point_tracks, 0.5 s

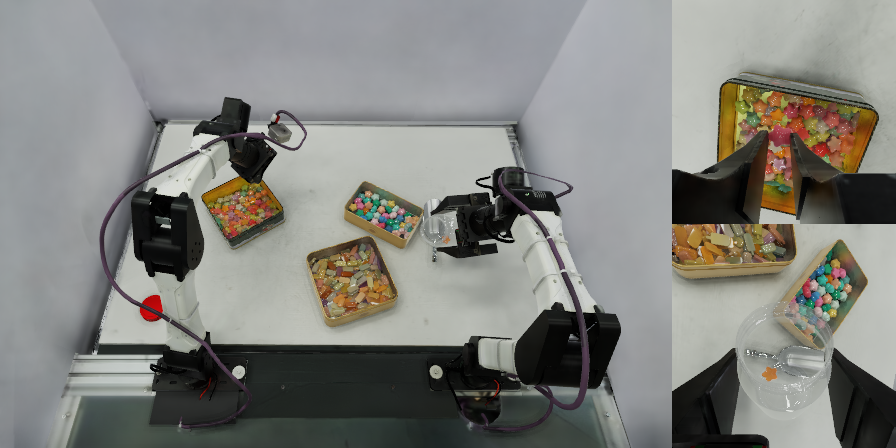R 237 14 893, -32 16 94, -14 -98 12, 73. L -207 -125 1035, 26 11 96, 69 68 -27, 17. Camera 943, 1 -52 -86
0: (476.2, 221.6, 0.781)
1: (445.2, 250.9, 0.888)
2: (438.2, 210.2, 0.899)
10: (232.6, 164.2, 0.920)
11: (260.8, 180.4, 1.030)
12: (251.8, 171.2, 1.040)

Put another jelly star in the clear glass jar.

0: (476.2, 221.7, 0.781)
1: (443.6, 241.9, 0.890)
2: (439.7, 219.1, 0.896)
10: (278.3, 183.1, 0.845)
11: (309.3, 193.4, 0.950)
12: (299.8, 184.8, 0.961)
